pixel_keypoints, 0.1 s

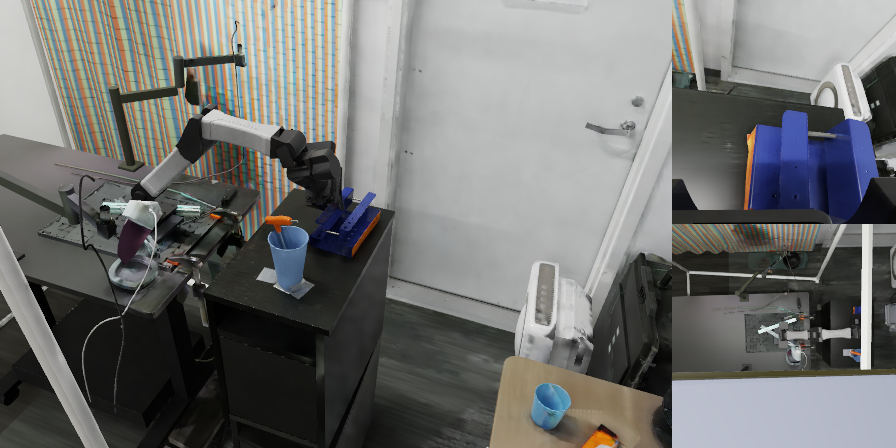R -7 -41 1446, 47 22 85, 88 -2 -48, 45. Camera 872, 2 -81 -58

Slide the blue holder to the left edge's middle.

R475453497487473498510469494
